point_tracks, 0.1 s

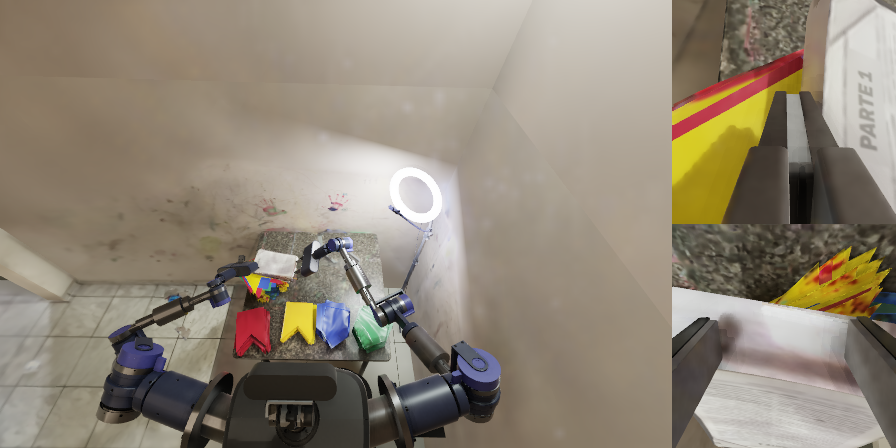R -195 218 1388, -59 41 69, -7 83 -56, 51. L -426 193 1376, 17 -12 98, 98 -10 -19, 0. Camera 1356, 2 -63 -78
0: (310.1, 259.3, 1.305)
1: (298.8, 260.6, 1.407)
2: (296.7, 273.3, 1.368)
10: (239.2, 268.9, 1.259)
11: (253.4, 262.2, 1.375)
12: (249.8, 262.5, 1.378)

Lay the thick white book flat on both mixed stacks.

0: (309.8, 259.1, 1.303)
1: (298.5, 260.5, 1.406)
2: (296.2, 273.0, 1.367)
10: (239.9, 269.1, 1.259)
11: (254.3, 262.4, 1.374)
12: (250.6, 262.7, 1.378)
